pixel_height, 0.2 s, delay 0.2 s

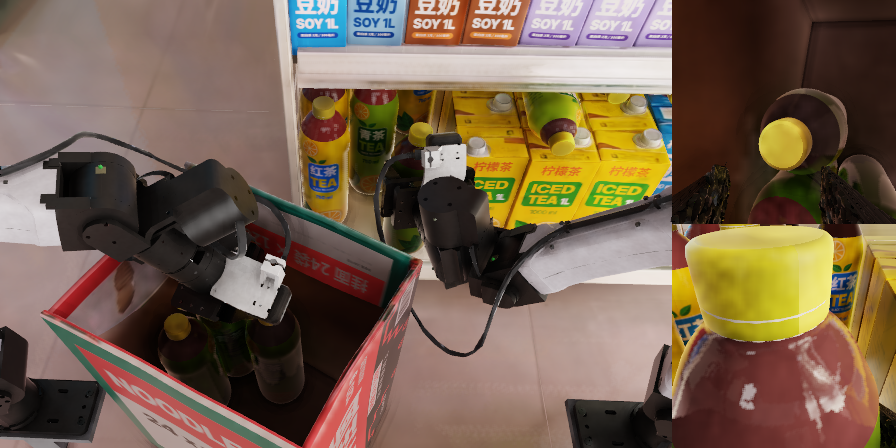R 111 624 566, -18 17 97, 98 5 17, 77. L -101 636 365, 43 89 12, -38 30 -88, 45. Camera 925, 0 80 60, 100 0 0

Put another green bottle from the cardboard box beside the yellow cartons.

R416176285495499492499 L253296290500500500499
